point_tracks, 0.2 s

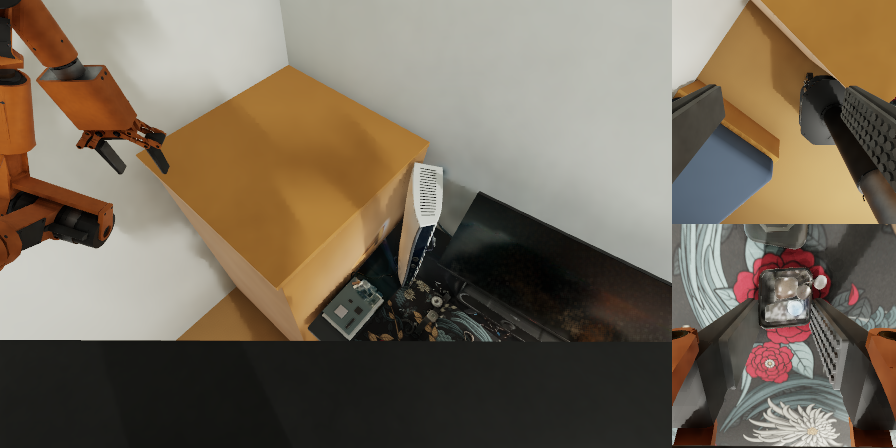R 414 512 875, 1 54 84, 70 -61 38, 34. L -355 -100 592, 2 55 83, 100 0 -2, 73. Base. Camera 1039, -1 -54 -84
0: (506.5, 408.9, 0.774)
1: (482.1, 419.6, 0.865)
2: (492.3, 403.1, 0.885)
10: (103.7, 116.1, 0.492)
11: (169.1, 169.8, 0.591)
12: (119.7, 170.1, 0.593)
base: (0.000, 0.000, 0.000)

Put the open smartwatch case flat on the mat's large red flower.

0: (505.9, 408.9, 0.778)
1: (482.5, 418.1, 0.870)
2: (491.0, 404.4, 0.887)
10: (103.7, 116.1, 0.492)
11: (169.1, 169.9, 0.591)
12: (119.7, 170.1, 0.593)
